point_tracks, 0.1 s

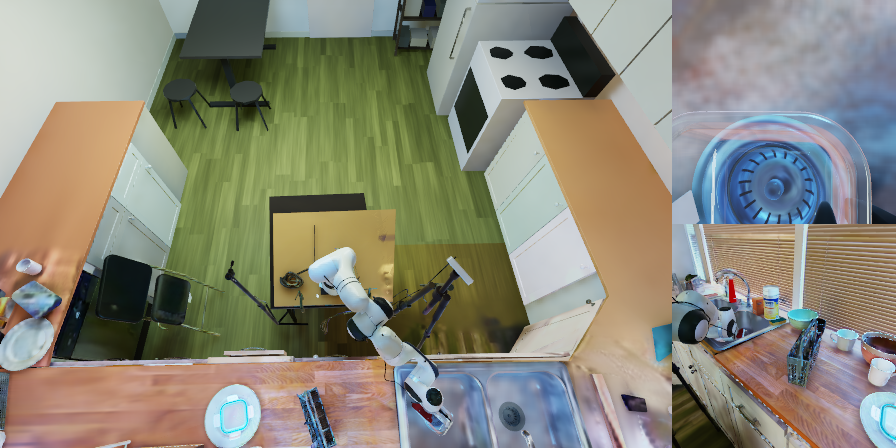R 472 938 1610, 17 60 78, -70 -49 52, 9. Camera 1701, 0 -48 -88
0: (430.3, 404.7, 1.516)
1: (431.1, 410.6, 1.602)
2: (426.3, 406.1, 1.617)

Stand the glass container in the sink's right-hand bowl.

0: (430.7, 405.1, 1.517)
1: (430.8, 410.4, 1.606)
2: (427.5, 407.3, 1.616)
